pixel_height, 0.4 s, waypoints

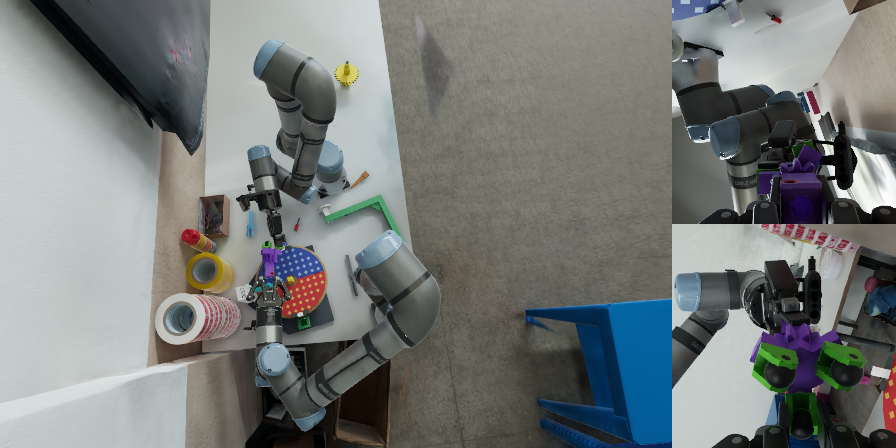R -183 1121 241, 23 14 -96, -30 95 6, 22. L -209 1121 150, -8 18 98, -95 -31 -2, 27. Camera 1429, 0 96 26, 100 0 0

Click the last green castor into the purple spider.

R278244308500500500513 L269272308500500500473
